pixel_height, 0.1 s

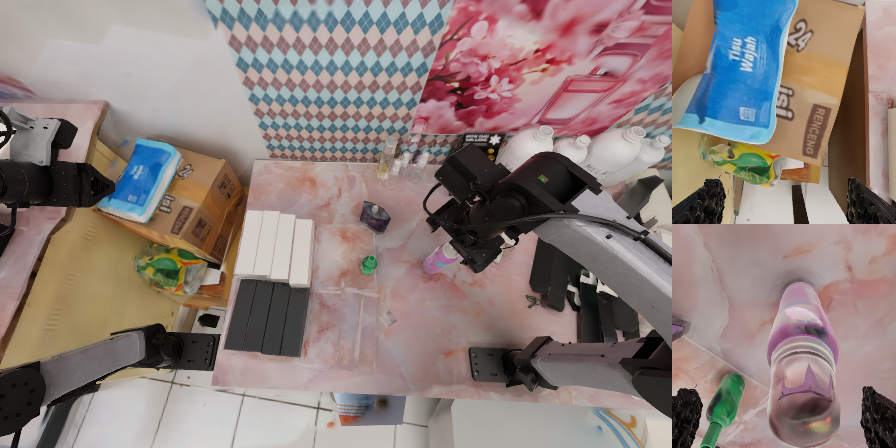R 222 531 169, -1 100 4, 61 4 -79, 81. L -434 412 240, 2 89 46, 100 0 -5, 59. Camera 712, -2 93 37, 100 2 0

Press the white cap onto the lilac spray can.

R457242183515485477501 L092186301500500500501
